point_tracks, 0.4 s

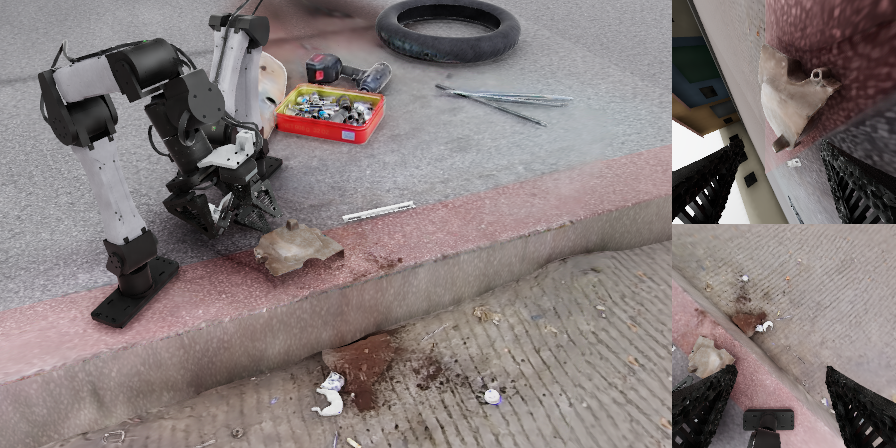R -164 -14 978, 43 83 35, -43 53 -73, 94. L -140 -7 1373, 73 69 -1, -36 39 85, 82. Camera 881, 0 -80 -59
0: (188.0, 145.9, 0.935)
1: (248.2, 196.1, 1.019)
2: (206.8, 235.4, 0.936)
10: (229.7, 181.9, 1.375)
11: (264.1, 229.8, 1.416)
12: (277.0, 210.7, 1.330)

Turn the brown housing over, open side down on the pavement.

0: (188.0, 145.8, 0.935)
1: (248.1, 196.0, 1.019)
2: (206.8, 235.3, 0.936)
10: (223.7, 178.6, 1.359)
11: (254.7, 230.6, 1.393)
12: (268.8, 209.5, 1.308)
